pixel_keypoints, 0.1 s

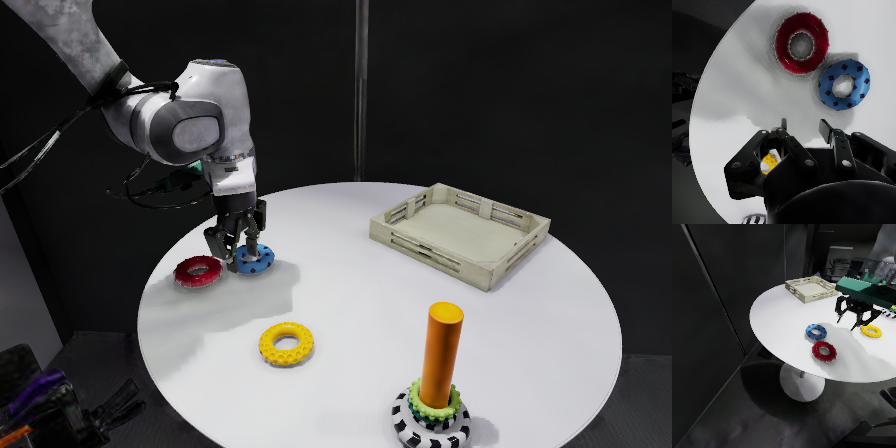R -171 64 811, 0 86 51, 48 -45 76, 55. Camera 528, -1 -87 -48

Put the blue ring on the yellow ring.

R397456544393554541415528535
